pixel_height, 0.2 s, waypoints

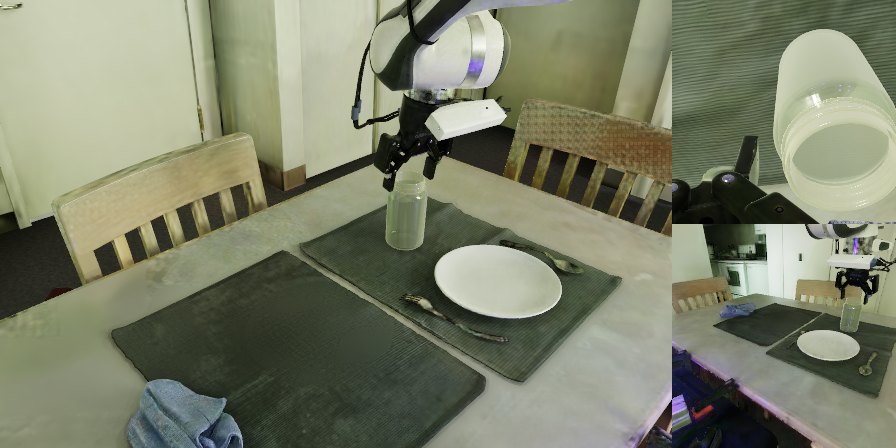R 125 444 900, -10 99 11, -83 -3 -56, 87. Camera 565, 0 50 86, 100 0 0

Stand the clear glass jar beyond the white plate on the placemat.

R412165156499500499501
